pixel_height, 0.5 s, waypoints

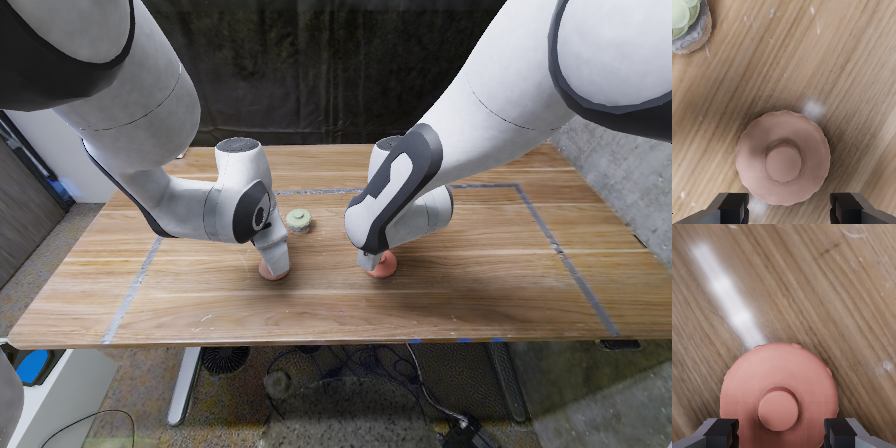R 99 573 470, 0 100 0, 49 0 87, 43. L -167 563 451, 0 100 -2, 52 -1 -85, 42. Camera 629, -1 72 69, 100 1 0

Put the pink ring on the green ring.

R385250060500498500500 L267254062501500500501
